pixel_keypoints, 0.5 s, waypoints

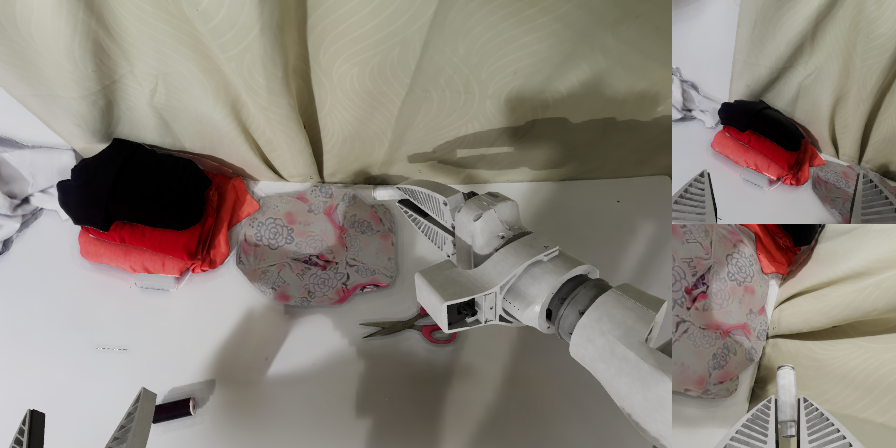R 93 -36 542, -43 -42 80, -19 -82 -54, 17. L -239 180 404, -4 -74 67, 95 -25 -21, 119. Camera 629, 2 -35 -94

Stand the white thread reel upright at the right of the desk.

R688521557638458546626443557
